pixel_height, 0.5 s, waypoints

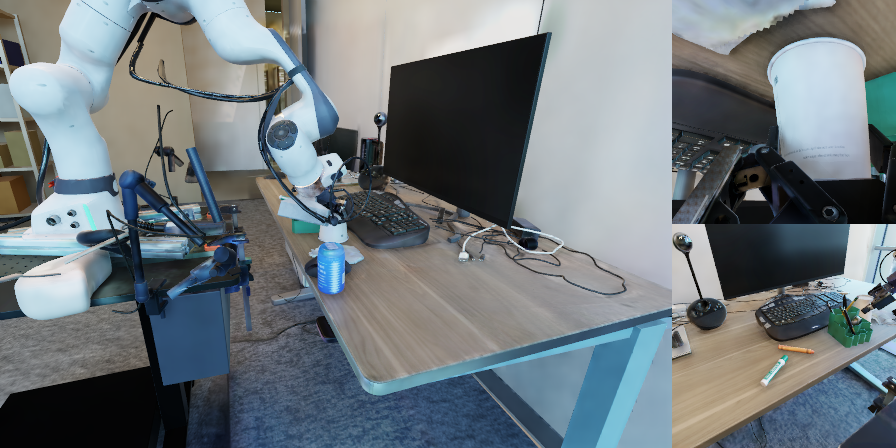R -1 305 915, 31 72 62, -89 -1 46, 70. Camera 372, 0 34 94, 100 -1 0

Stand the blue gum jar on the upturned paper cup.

R335218066500500500518
